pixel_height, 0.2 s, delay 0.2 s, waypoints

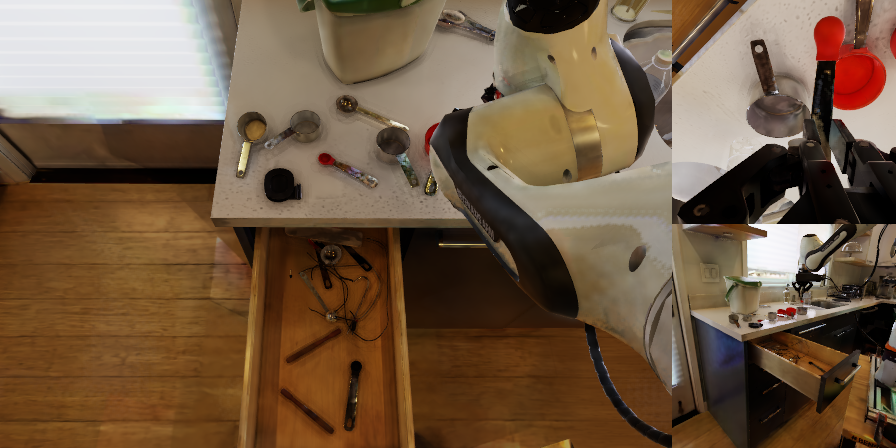R 279 540 426, 32 90 30, -72 2 70, 16. Camera 691, 0 89 46, 100 0 0

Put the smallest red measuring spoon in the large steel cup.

R583103141515508488484
